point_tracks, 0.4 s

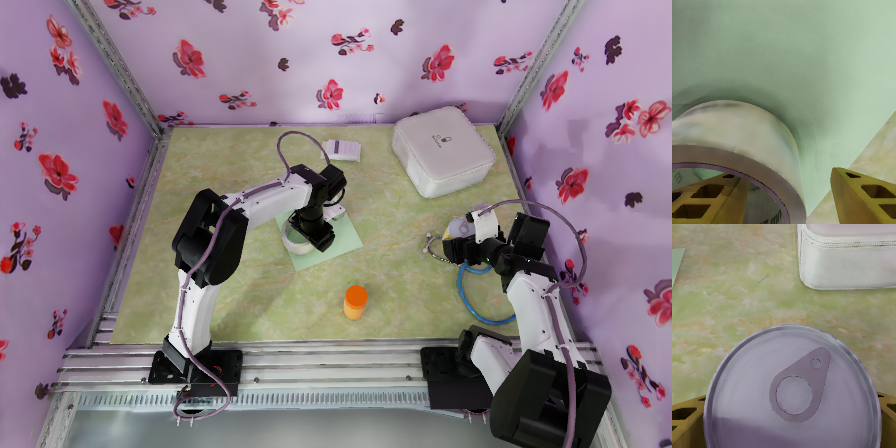R 307 30 825, -28 -28 92, 93 -31 19, 73. L -59 41 907, 0 51 86, 72 59 -35, 49. Camera 843, 0 -50 -87
0: (496.8, 254.3, 0.715)
1: (444.9, 242.4, 0.816)
2: (477.8, 230.4, 0.834)
10: (311.4, 215.7, 0.803)
11: (323.3, 247.4, 0.895)
12: (305.3, 231.7, 0.919)

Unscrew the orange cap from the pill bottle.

0: (484.2, 246.8, 0.726)
1: (436.8, 236.4, 0.823)
2: (453.1, 226.9, 0.838)
10: (317.3, 209.9, 0.734)
11: (330.7, 246.4, 0.824)
12: (307.7, 227.2, 0.851)
